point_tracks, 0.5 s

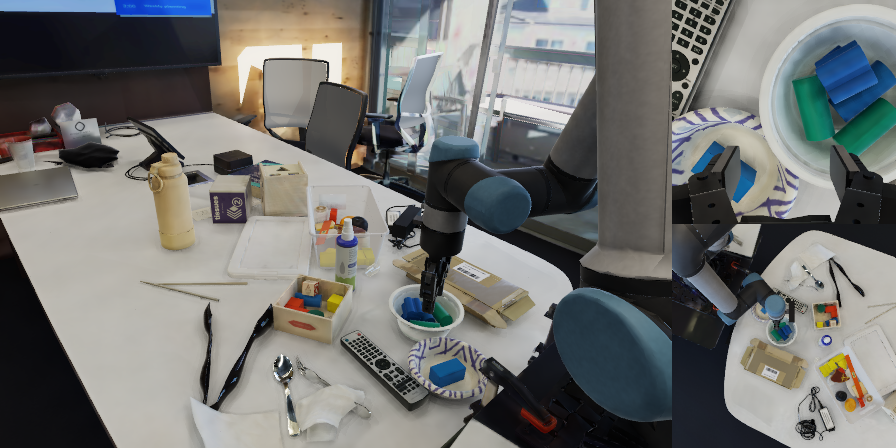R 184 138 829, -2 90 45, 45 -39 80, 55. Camera 618, 3 -89 -45
0: (441.2, 241.2, 0.776)
1: (427.6, 307.4, 0.799)
2: (438.2, 286.7, 0.859)

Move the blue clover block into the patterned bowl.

0: (422.0, 224.1, 0.837)
1: (420.3, 287.3, 0.857)
2: (411.0, 266.9, 0.924)
